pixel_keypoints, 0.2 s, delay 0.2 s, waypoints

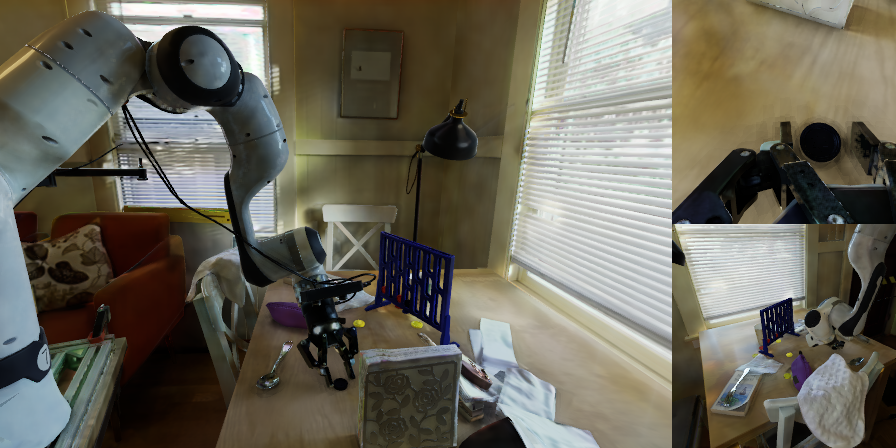R 9 322 684, 32 83 -45, -88 9 -47, 48. Camera 484, 1 -97 -22

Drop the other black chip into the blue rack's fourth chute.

R487646500509727485499732515
